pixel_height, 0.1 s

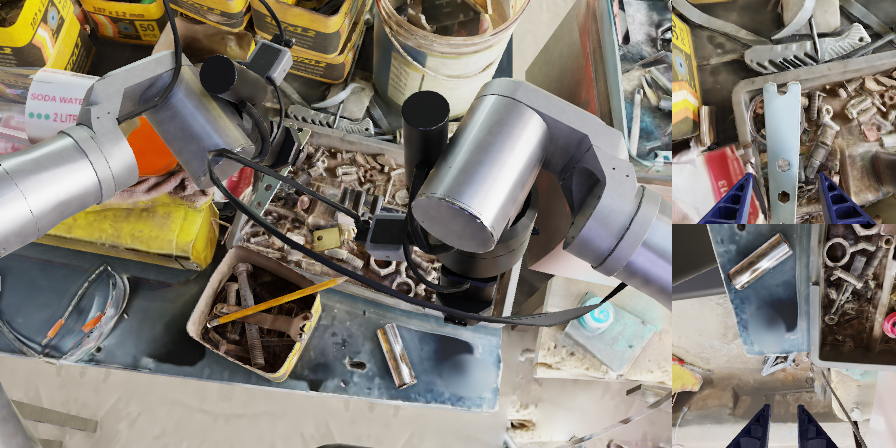R 147 743 190, 5 99 -11, 28 9 96, 19. L -83 829 420, 22 89 40, 90 -3 -43, 42. Camera 949, 0 94 35, 100 0 0

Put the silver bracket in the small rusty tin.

R470295206500500500501 L276142117498500501499
